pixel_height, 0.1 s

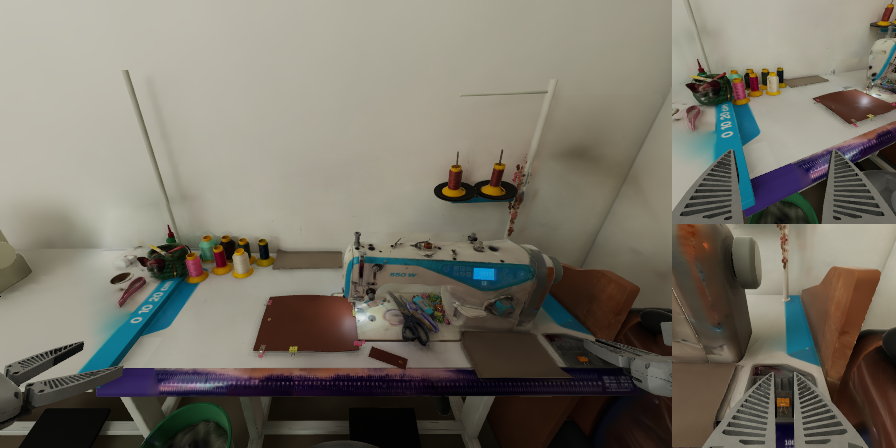R 602 532 433, 0 53 85, 100 0 0, 21. L -466 473 351, 37 47 80, 91 0 -41, 119. Base. Camera 582, 0 45 89, 100 0 0

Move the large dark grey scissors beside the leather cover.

R597343055500500500501 L096359109500500500501 B500500500
